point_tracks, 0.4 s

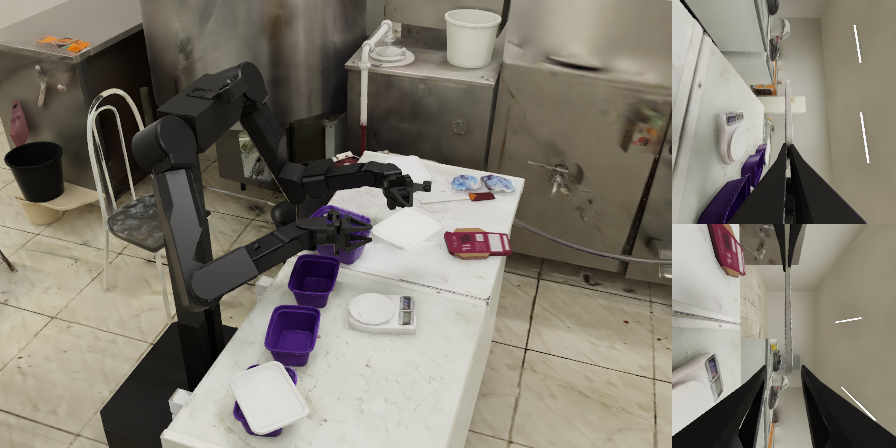R 84 25 1810, 100 -1 3, 1 -83 -56, 38. L 205 -49 1912, 27 55 -79, 1 -82 -57, 4. Camera 1240, 0 -83 -56
0: (322.5, 234.0, 1.806)
1: (367.4, 242.3, 1.826)
2: (368.1, 224.2, 1.794)
10: (394.5, 185.2, 2.008)
11: (409.3, 203.1, 1.906)
12: (408.7, 210.2, 1.919)

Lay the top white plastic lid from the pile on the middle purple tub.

0: (327.1, 232.9, 1.808)
1: (371.9, 240.4, 1.826)
2: (372.6, 224.1, 1.797)
10: (394.4, 185.1, 2.007)
11: (409.2, 203.6, 1.907)
12: (408.7, 209.5, 1.918)
